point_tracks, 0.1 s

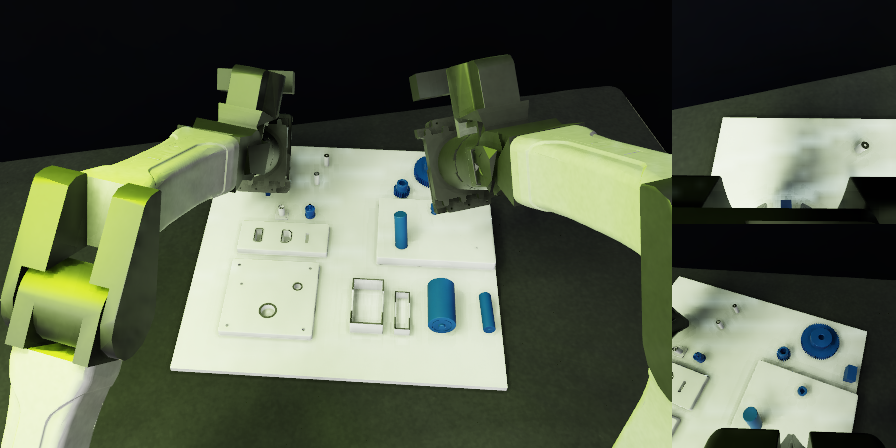R 129 -28 842, -16 -6 98, 97 -20 15, 0. L -97 -55 971, 4 -11 99, 100 5 -4, 29. Camera 717, 0 -66 -75
0: (481.2, 204.1, 0.723)
1: (436.3, 202.5, 0.840)
2: (452.2, 199.2, 0.843)
10: (251.7, 188.9, 0.851)
11: (283.5, 184.6, 0.970)
12: (248.3, 182.9, 0.971)

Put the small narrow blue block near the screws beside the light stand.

0: (479.1, 203.2, 0.722)
1: (417.5, 207.0, 0.835)
2: (464.8, 197.2, 0.845)
10: (251.4, 188.0, 0.850)
11: (273.0, 183.2, 0.969)
12: (258.5, 182.5, 0.970)
